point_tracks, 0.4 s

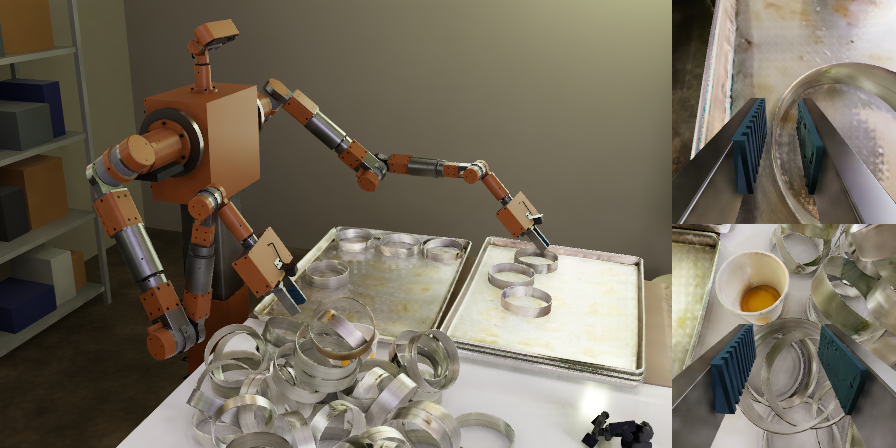R -86 169 1550, 58 80 19, -20 36 -91, 42. L 602 61 2112, 62 78 -6, -47 31 -83, 19. Camera 853, 0 -94 -34
0: (262.5, 259.1, 1.527)
1: (299.4, 296.9, 1.578)
2: (292.3, 310.1, 1.521)
10: (516.5, 212.9, 2.119)
11: (541.3, 247.2, 2.095)
12: (544.4, 242.8, 2.128)

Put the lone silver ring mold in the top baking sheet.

0: (277.9, 243.4, 1.619)
1: (310.8, 275.1, 1.685)
2: (312.2, 285.3, 1.637)
10: (489.3, 197.3, 2.121)
11: (510.8, 233.1, 2.095)
12: (515.8, 229.0, 2.126)
